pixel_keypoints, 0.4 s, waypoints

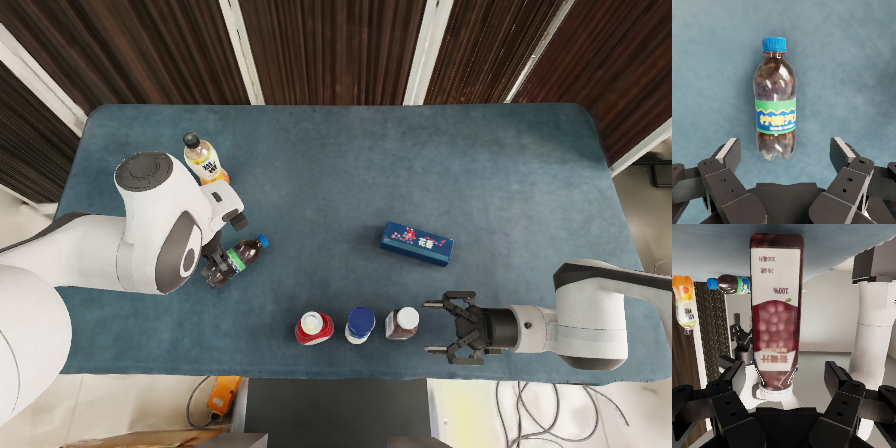R 180 198 727, -100 -2 -1, -2 93 -37, 70. L -240 64 767, -1 40 92, 62 72 -31, 79. Camera 863, 0 -39 -92

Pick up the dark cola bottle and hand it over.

R664652488600615493604687489 L370506532402566527375511528
